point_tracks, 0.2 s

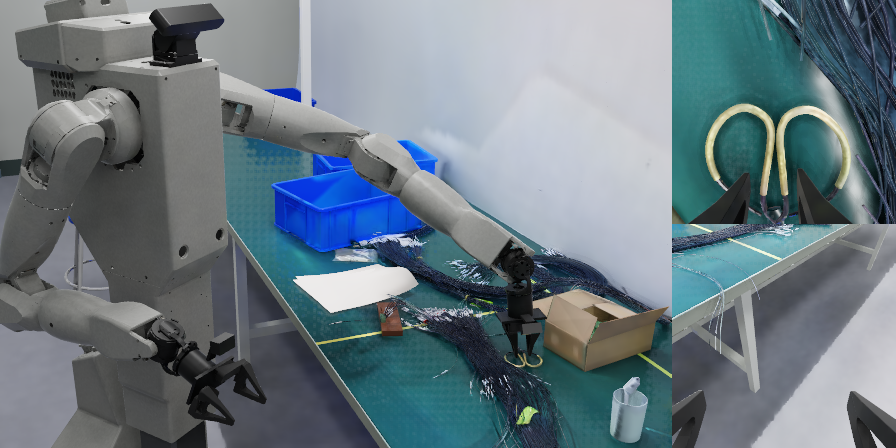R -164 333 1418, 78 52 -36, -54 26 -80, 89. L 431 296 1816, 10 97 21, -99 10 -1, 29. Base. Camera 915, 0 -94 -34
0: (197.6, 369.4, 1.461)
1: (263.6, 395.0, 1.462)
2: (225.4, 422.0, 1.374)
10: (519.7, 302.3, 1.791)
11: (511.7, 352.9, 1.815)
12: (532.6, 350.7, 1.816)
base: (0.000, 0.000, 0.000)

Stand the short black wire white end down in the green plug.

0: (197.6, 369.5, 1.461)
1: (263.6, 395.1, 1.462)
2: (225.4, 422.2, 1.375)
10: (517.1, 302.9, 1.784)
11: (508.6, 353.6, 1.809)
12: (530.0, 351.7, 1.809)
